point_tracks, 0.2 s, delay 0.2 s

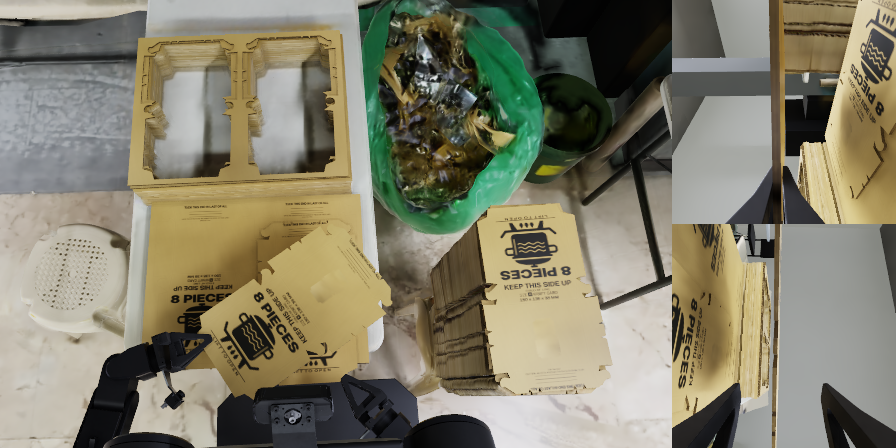R 22 307 1113, -69 -68 23, 0 -33 -94, 52. L -258 231 1142, 94 -32 12, -1 33 95, 4. Camera 1324, 0 -32 -95
0: (391.4, 429.4, 1.085)
1: (346.8, 383.2, 1.147)
2: (347.5, 380.8, 1.079)
10: (147.4, 360.9, 1.128)
11: (207.5, 340.7, 1.154)
12: (205.1, 339.1, 1.131)

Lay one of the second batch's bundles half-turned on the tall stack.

0: (391.5, 429.3, 1.085)
1: (346.8, 383.2, 1.147)
2: (347.6, 380.7, 1.079)
10: (151.1, 356.2, 1.129)
11: (212.7, 344.3, 1.146)
12: (210.7, 343.0, 1.128)
